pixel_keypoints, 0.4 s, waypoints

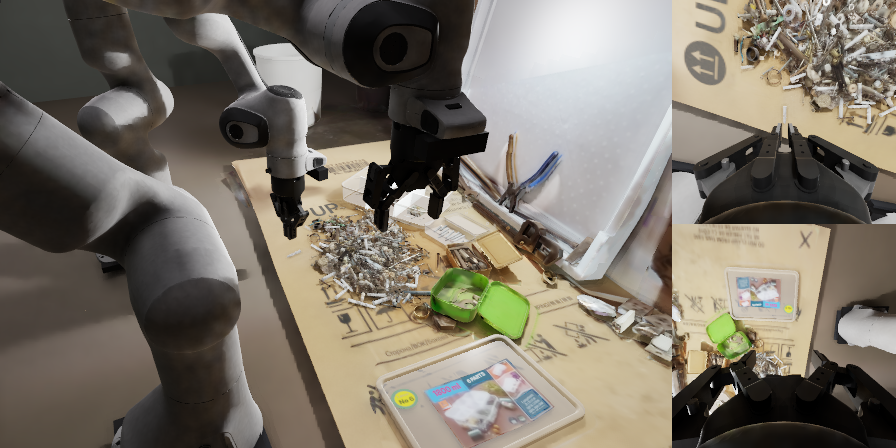R 108 -7 666, -3 85 52, -90 21 -39, 85. L -110 15 1061, -2 85 53, 62 42 -66, 11. Camera 647, 0 -85 -53

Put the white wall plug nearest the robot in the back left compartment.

L451455503458526501449516505
